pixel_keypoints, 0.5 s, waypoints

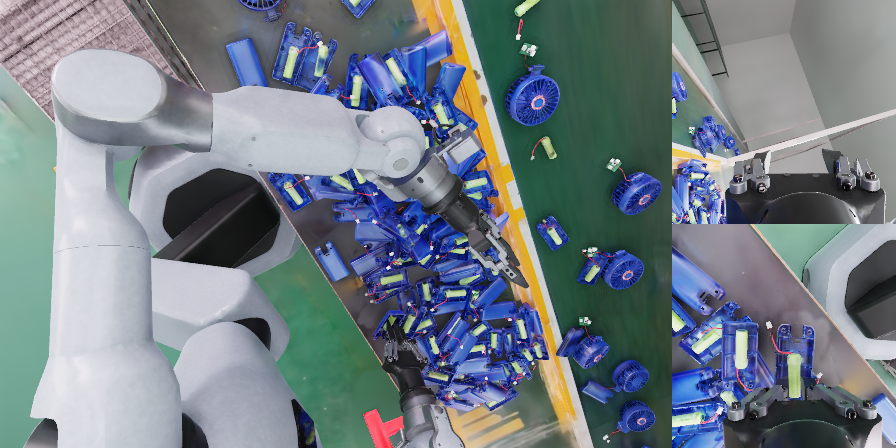R 121 218 939, -16 -61 78, -95 -12 -29, 14. L 289 76 677, 72 66 22, -16 46 -87, 59. Camera 753, 16 46 -87

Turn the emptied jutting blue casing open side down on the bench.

R617729426596634378590636372 L632497498687596496677550502
